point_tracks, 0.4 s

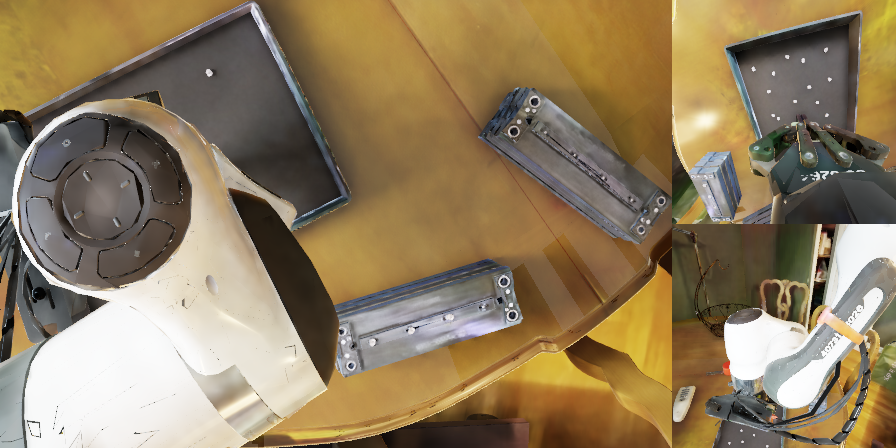R -136 -41 633, -14 -9 99, -26 -96 -13, 5. Camera 681, 15 9 -98
0: (160.2, 180.7, 0.514)
1: (177.4, 189.6, 0.634)
2: (168.9, 160.7, 0.631)

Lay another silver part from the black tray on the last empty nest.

0: (326.2, 254.4, 0.490)
1: (309.3, 247.2, 0.609)
2: (302.5, 223.3, 0.607)
